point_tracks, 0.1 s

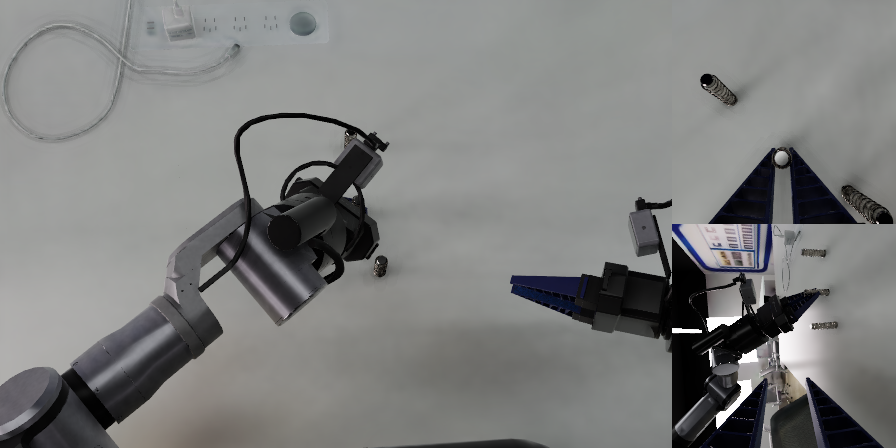R 205 67 1000, -93 -23 28, 20 31 93, 40. L 26 -21 1148, 38 -23 89, 78 60 -18, 16. Camera 1125, 0 -29 -96
0: (630.6, 312.7, 0.967)
1: (520.0, 277.6, 0.973)
2: (520.7, 291.0, 1.028)
10: (319.1, 230.0, 1.040)
11: (367.8, 215.7, 1.144)
12: (345.7, 199.1, 1.151)

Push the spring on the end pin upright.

0: (630.7, 312.7, 0.967)
1: (520.1, 277.6, 0.973)
2: (520.8, 291.0, 1.028)
10: (319.1, 229.9, 1.040)
11: (366.5, 214.7, 1.145)
12: (346.9, 200.0, 1.151)
